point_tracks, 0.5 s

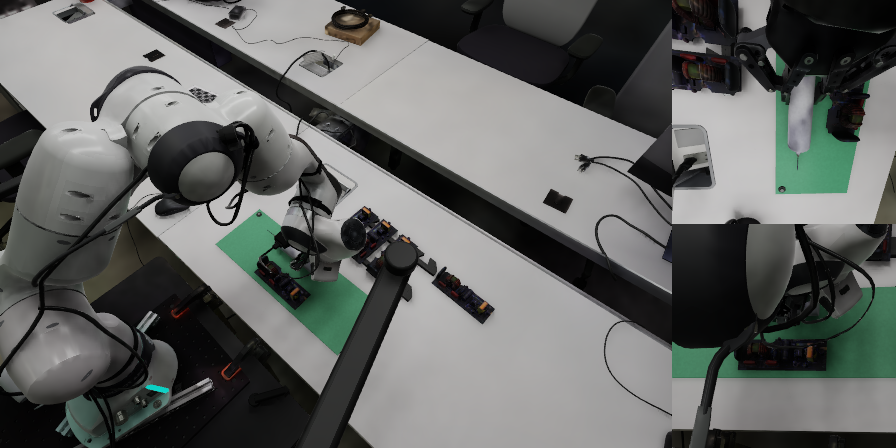R -101 93 1087, -41 21 89, -66 61 -44, 42. Camera 977, 0 -57 -82
0: (316.2, 250.1, 0.980)
1: (308.6, 249.2, 1.100)
2: (293.8, 263.0, 1.073)

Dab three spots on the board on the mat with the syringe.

0: (316.5, 246.9, 0.988)
1: (303.8, 249.3, 1.100)
2: (298.7, 254.0, 1.091)
